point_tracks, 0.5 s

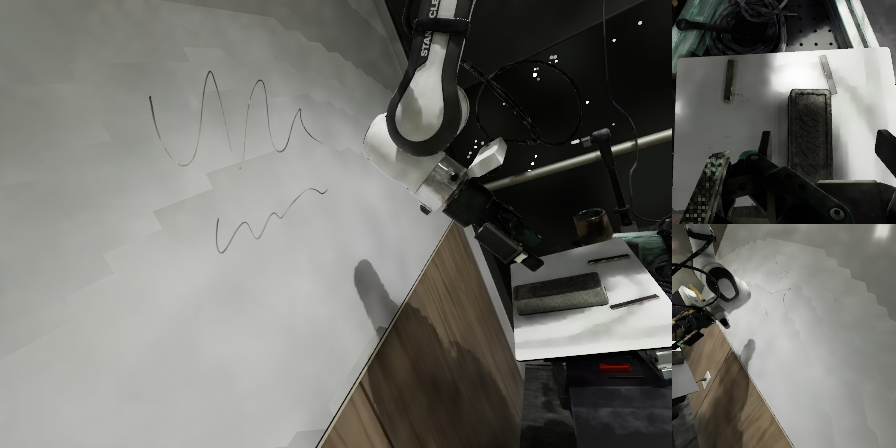R 330 49 531, 78 61 -16, -46 37 -81, 88. Camera 428, -43 -88 -18
0: (476.7, 209.6, 0.551)
1: (538.0, 240.5, 0.575)
2: (540.6, 270.2, 0.488)

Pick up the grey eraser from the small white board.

0: (483.6, 219.7, 0.555)
1: (543.9, 249.8, 0.580)
2: (546.8, 282.0, 0.493)
